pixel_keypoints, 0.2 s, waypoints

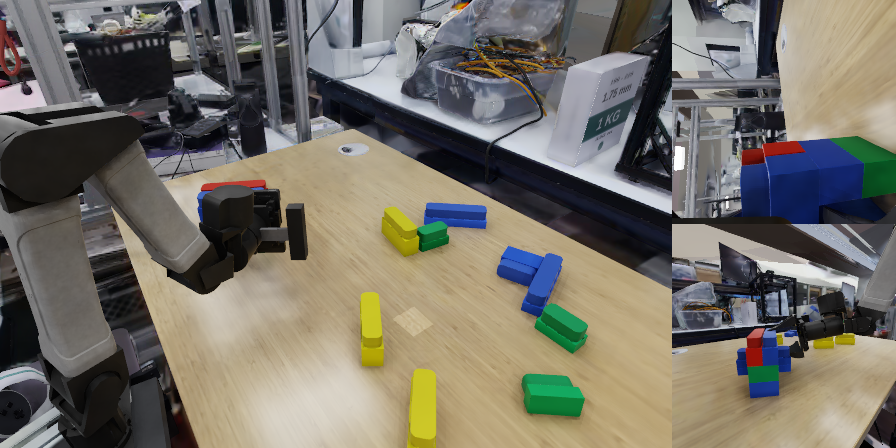R -179 -27 800, 11 -38 92, 6 92 38, 66. Camera 514, -5 -83 -55

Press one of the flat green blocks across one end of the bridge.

R382521493402446491409514495
